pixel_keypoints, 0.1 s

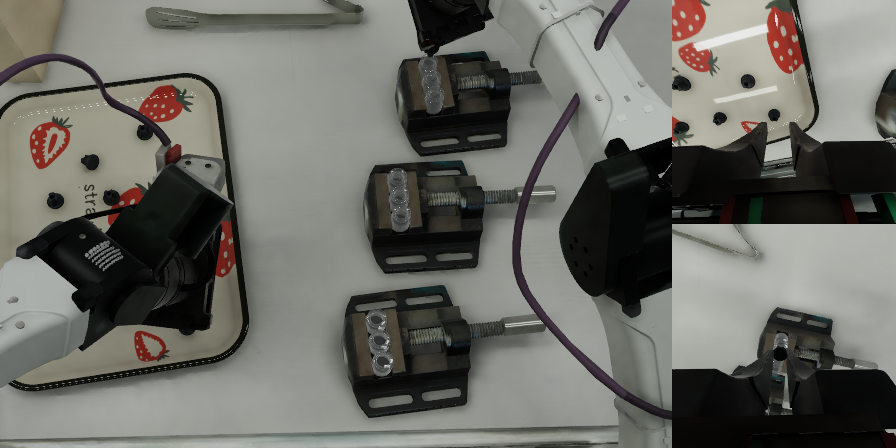R 105 -210 892, -18 -8 98, 93 -32 15, 17. L -152 83 821, 7 3 100, 99 11 -7, 25. Camera 857, 2 -37 -93

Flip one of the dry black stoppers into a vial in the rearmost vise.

R629195506586228507602220504 L318635500376624500330616500
